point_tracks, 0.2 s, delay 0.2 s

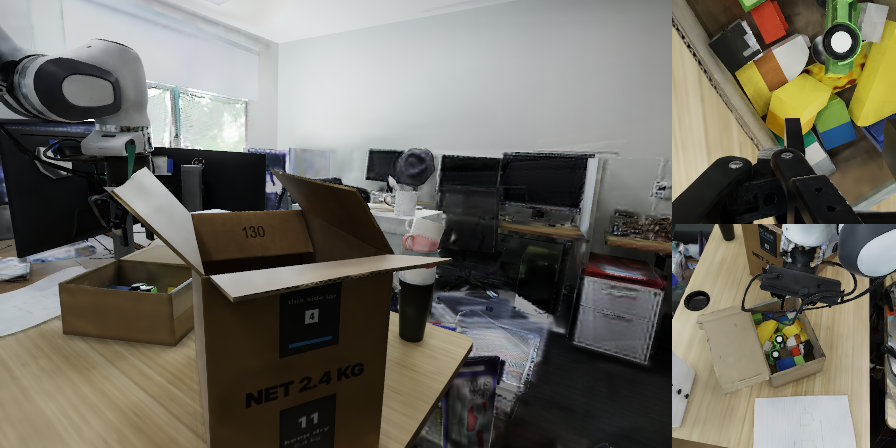R -392 27 695, -6 95 31, 62 -20 75, 44. Camera 382, 5 -98 -20
0: (130.2, 177.6, 0.658)
1: (119.5, 241.7, 0.671)
2: (153.7, 234.1, 0.719)

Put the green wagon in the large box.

0: (133.4, 189.5, 0.684)
1: (124.5, 250.8, 0.700)
2: (157.1, 242.2, 0.748)
